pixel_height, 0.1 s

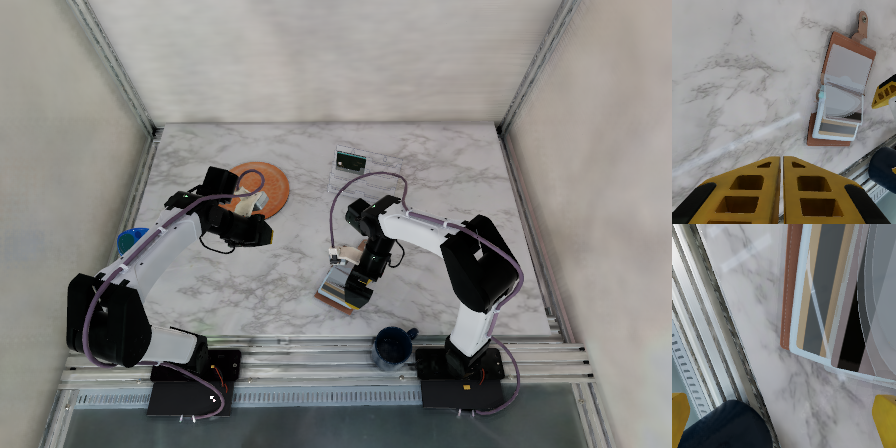R 60 890 328, -29 84 -46, 31 54 78, 93. L -154 814 431, 56 82 14, 82 -53 -20, 0. Camera 954, 1 86 51, 100 -1 0

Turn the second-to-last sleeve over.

R350296056529507492501 L268235163508503495500
